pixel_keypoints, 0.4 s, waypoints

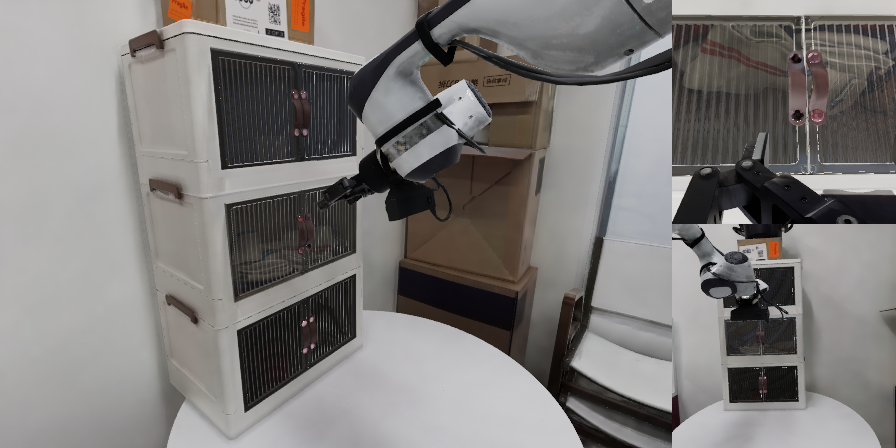R -4 -41 750, -62 41 67, -66 20 -72, 87. Camera 650, -1 -97 -26

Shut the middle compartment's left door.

R538427500515466500481478500
